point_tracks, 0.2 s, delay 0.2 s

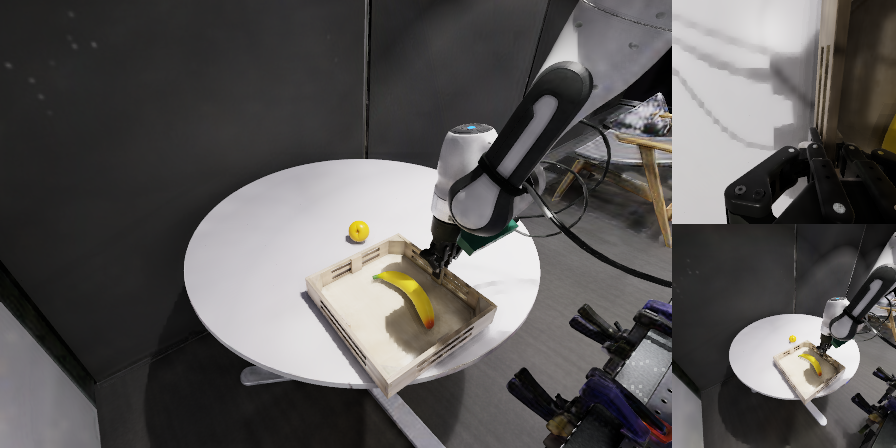R 245 113 775, 3 81 58, -85 33 -41, 10. Camera 588, -4 -82 -57
0: (448.4, 231.2, 0.705)
1: (444.3, 269.3, 0.781)
2: (435.1, 274.3, 0.768)

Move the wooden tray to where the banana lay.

0: (468.1, 209.0, 0.727)
1: (461.3, 249.4, 0.800)
2: (455.6, 252.4, 0.791)
